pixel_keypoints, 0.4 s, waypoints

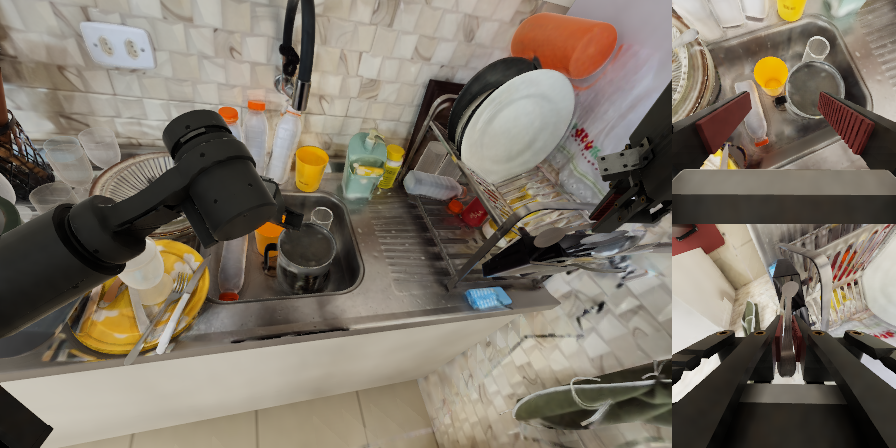R 388 -6 433, 26 47 84, 18 -88 44, 11. L -137 -3 624, -3 21 98, 97 24 -2, 80. Camera 721, 21 -65 -73

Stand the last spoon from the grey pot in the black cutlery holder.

R786459622746528603744511589 L459485663487503634451484641
